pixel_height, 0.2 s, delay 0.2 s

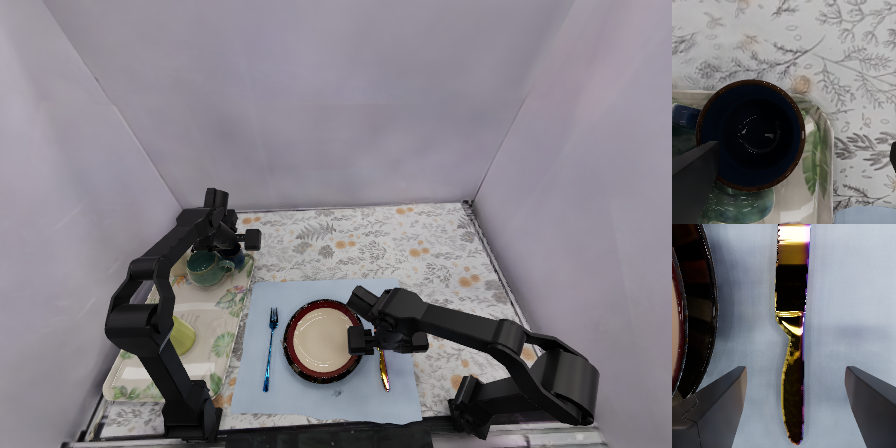R 110 742 216, 0 100 0, 100 0 3, 50. L -323 685 505, 0 93 37, 100 0 1, 86. Camera 797, -1 75 66, 100 2 0

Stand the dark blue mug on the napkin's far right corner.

R384347060501501501499 L237247112500500500501
